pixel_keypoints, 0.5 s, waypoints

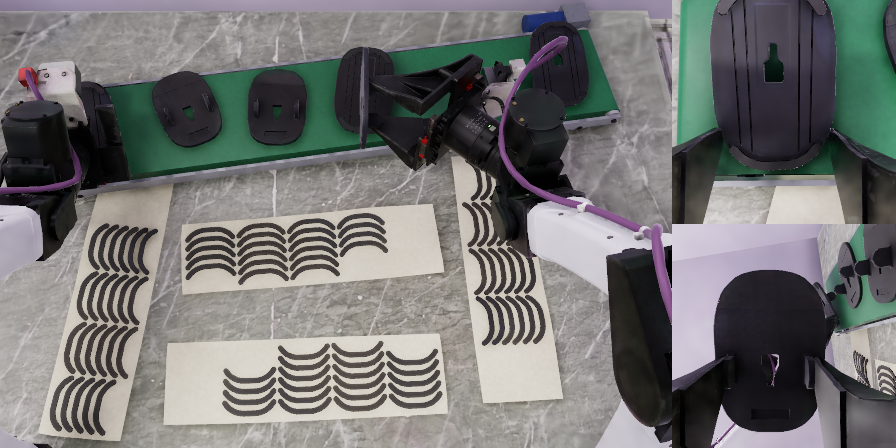R 55 -146 799, -73 -59 36, -2 54 84, 64. L -340 -97 909, -14 -51 85, 99 -13 9, 79. Camera 863, 2 -39 -92

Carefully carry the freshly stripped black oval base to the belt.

R625401502548288510543347494 L236460506284394506221405507
